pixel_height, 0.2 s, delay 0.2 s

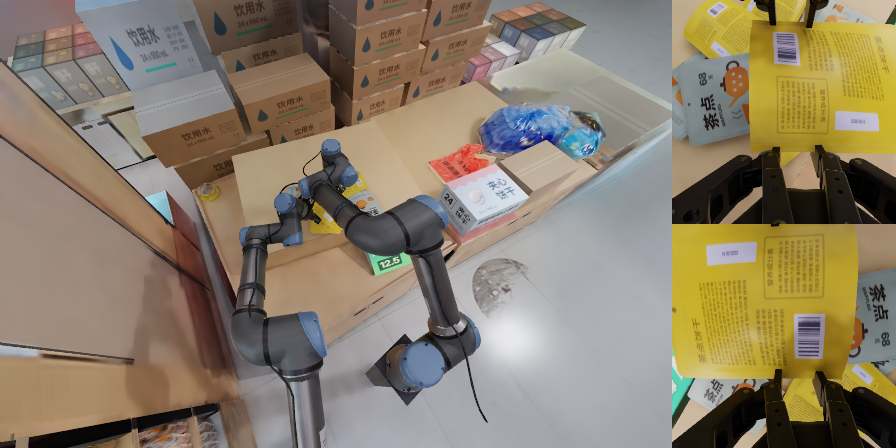R -20 1034 784, 0 100 1, -81 0 58, 33. L -100 1053 670, 29 88 37, 78 0 -63, 32. Camera 1376, 0 86 51, 100 0 0

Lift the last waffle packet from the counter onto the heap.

R323186349512445493499 L319213321520446489499
